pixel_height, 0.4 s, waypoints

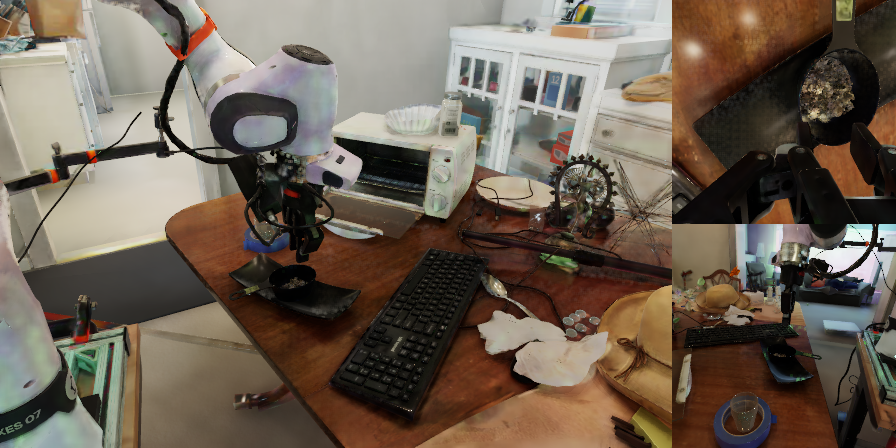R -71 410 687, -10 97 20, -42 -22 88, 32. Camera 542, -1 46 89, 100 1 0

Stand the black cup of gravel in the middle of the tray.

done
